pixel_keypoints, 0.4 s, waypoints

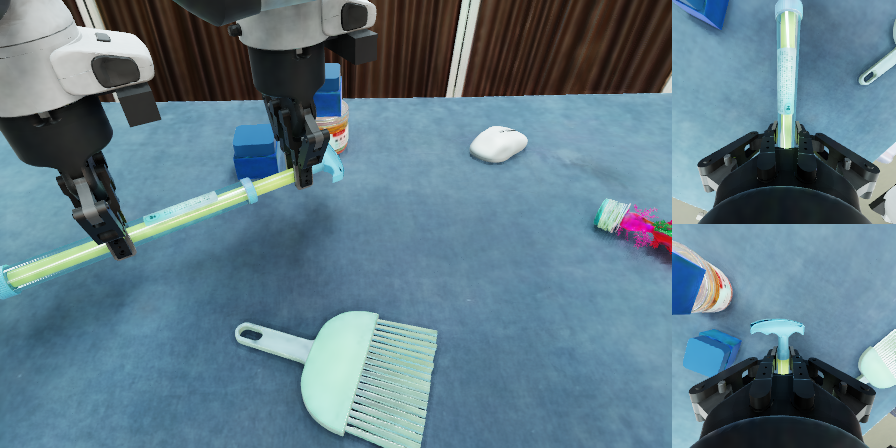R -46 -68 490, 2 74 67, 49 58 -66, 17. L -231 10 420, 2 74 67, 49 58 -65, 26. Camera 348, -2 -74 -67

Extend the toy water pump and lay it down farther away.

R453275500460413489467426512 L226361491284521514282504474
